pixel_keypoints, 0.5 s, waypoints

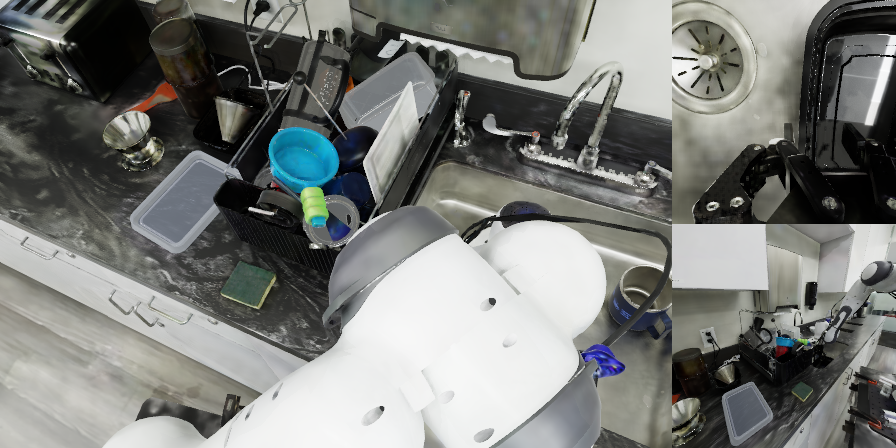R 303 177 1033, 14 54 83, -34 81 -47, 51. Camera 1046, -14 -53 -83

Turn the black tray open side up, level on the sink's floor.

R670597513665628503662650521
